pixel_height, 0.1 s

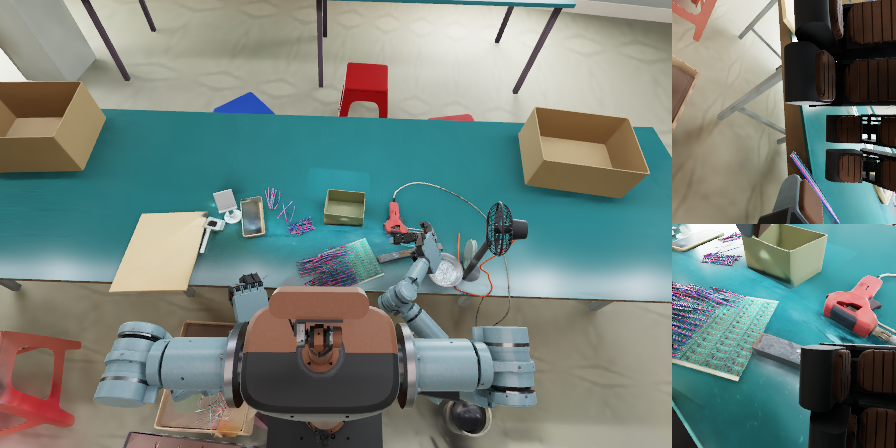R 256 1097 624, -75 58 31, -65 -61 -46, 144, tips -79 -43 124, -125 -203 92, -100 -217 86, -14 -82 62, 5 -92 53. L -281 1203 487, -43 82 37, -48 -56 67, 20, tips -73 82 101, -70 109 105, -48 122 106, -12 82 62, 8 92 54. Camera 1219, 1 85 53, 100 -2 0

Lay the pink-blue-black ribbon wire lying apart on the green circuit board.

R405240126500500500501t500500500i500500500m500500500r500500500l500500500 L250289012500500500503t500500500i500500500m500500500r500500500l500500500
